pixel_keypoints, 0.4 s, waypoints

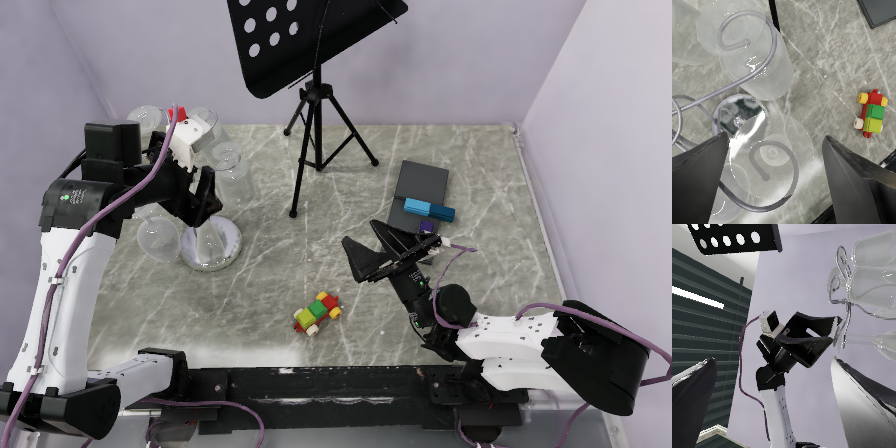R 50 15 766, -48 -87 8, -47 33 82, 90. L -231 -59 760, 49 -23 84, 77 56 -29, 77. Camera 966, 2 -52 -85

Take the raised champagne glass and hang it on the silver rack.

R562605500547497497512528503 L292453427378460434336410440
